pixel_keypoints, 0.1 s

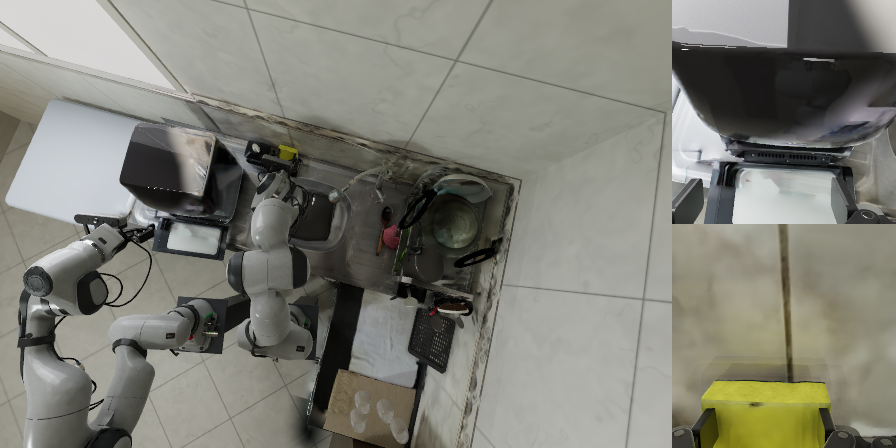R -215 -322 1300, 22 -80 56, 96 27 1, 68. L -654 2 970, 3 -37 93, 100 10 1, 89. Camera 1514, 0 -15 -99

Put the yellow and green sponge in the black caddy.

R446420520449391520459395519
